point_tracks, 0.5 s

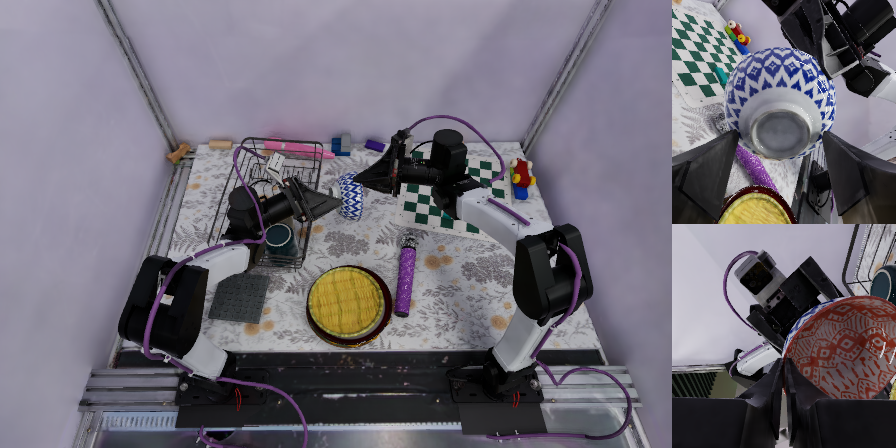R 51 -100 820, -98 -13 18, 7 57 82, 5. L -11 -53 848, 87 -45 19, 25 8 -96, 73. Camera 917, 0 -57 -82
0: (415.7, 183.9, 0.799)
1: (359.3, 174.0, 0.810)
2: (359.6, 181.6, 0.830)
10: (282.6, 224.3, 0.825)
11: (336.2, 200.5, 0.803)
12: (326.2, 199.7, 0.893)

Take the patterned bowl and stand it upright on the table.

0: (434.9, 183.8, 0.801)
1: (378.3, 176.7, 0.824)
2: (379.0, 182.5, 0.841)
10: (259.1, 230.1, 0.817)
11: (316.5, 216.7, 0.813)
12: (305.4, 209.9, 0.889)
